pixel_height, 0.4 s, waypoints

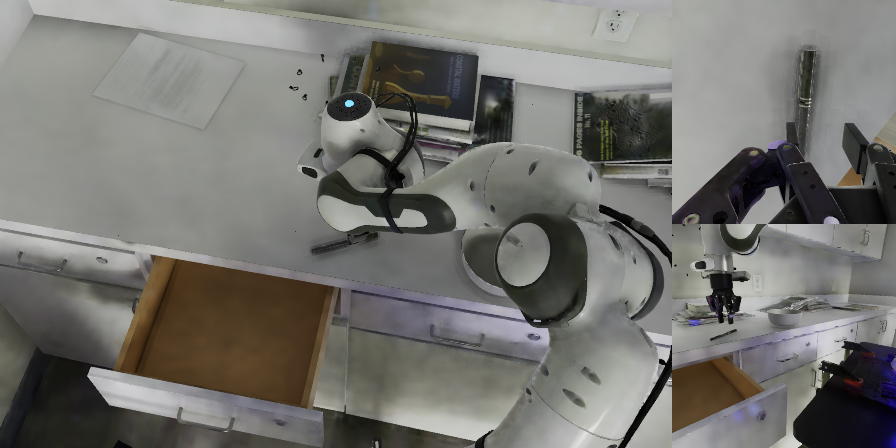R 26 1180 749, 2 100 -1, 32 -2 -95, 40. Camera 1239, 0 84 54, 100 0 0

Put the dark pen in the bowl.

R345240015501506503499
